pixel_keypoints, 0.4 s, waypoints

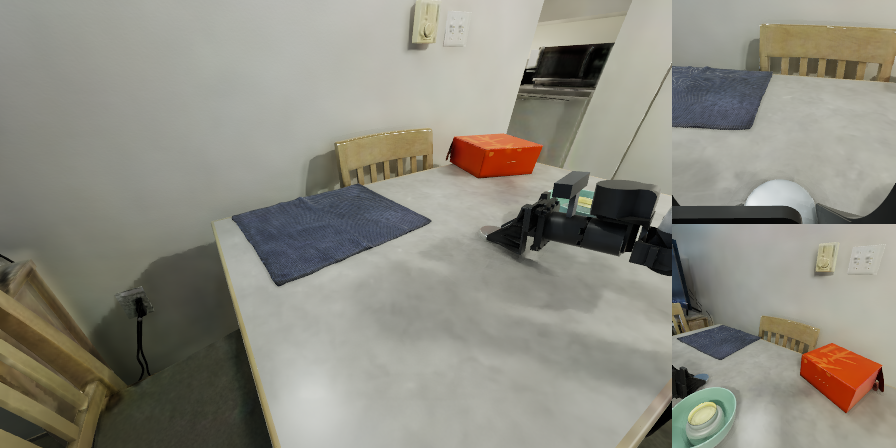R 371 22 610, -59 -24 77, 80 -33 50, 61. Camera 351, -3 -86 -51

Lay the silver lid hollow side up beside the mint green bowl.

R745498450666508465679484463
